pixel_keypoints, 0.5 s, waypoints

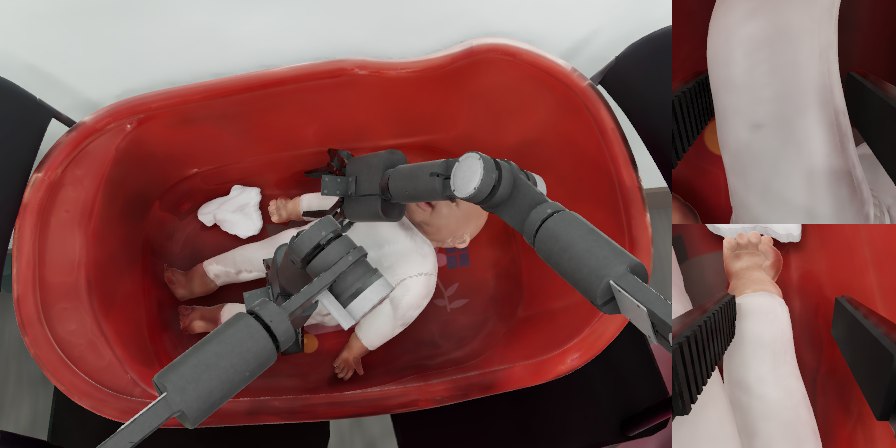R -34 -43 1160, -56 3 83, 5 -100 7, 51. L -83 131 1118, -18 35 92, -20 -93 31, 66. Camera 1104, 0 -41 -91

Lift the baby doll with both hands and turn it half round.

R523453502474492502477431501 L454604499437599498447676501
